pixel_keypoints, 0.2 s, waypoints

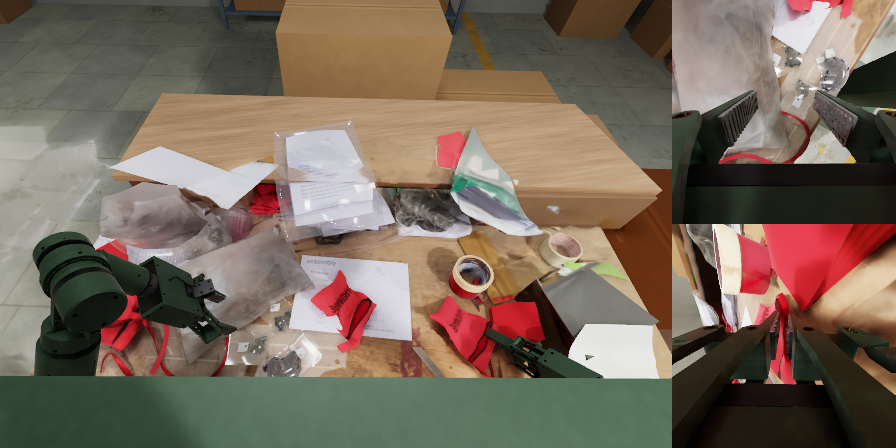R 374 269 758, -46 -21 86, 41 81 42, 8. L -234 190 673, 25 45 86, 47 72 -51, 68. Base. Head 0 54. Camera 801, 1 -58 -81

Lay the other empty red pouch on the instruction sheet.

R720715430663662441665671437 L353614501397664498384606503 B500500500 E500499
